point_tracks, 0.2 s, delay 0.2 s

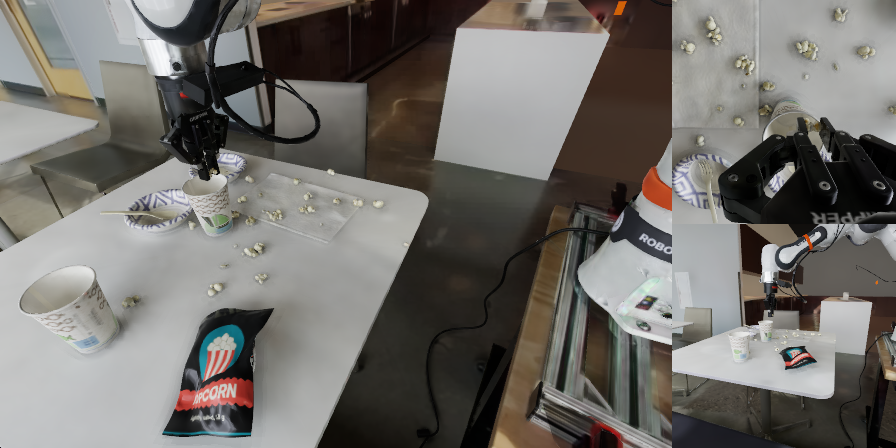R -233 -98 603, 2 80 60, -44 55 -71, 22. Camera 447, -3 -79 -62
0: (189.7, 103.7, 0.531)
1: (216.8, 165.7, 0.618)
2: (200.3, 175.6, 0.588)

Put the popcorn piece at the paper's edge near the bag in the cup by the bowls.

0: (181.7, 109.0, 0.557)
1: (209.7, 166.9, 0.646)
2: (194.2, 176.9, 0.616)
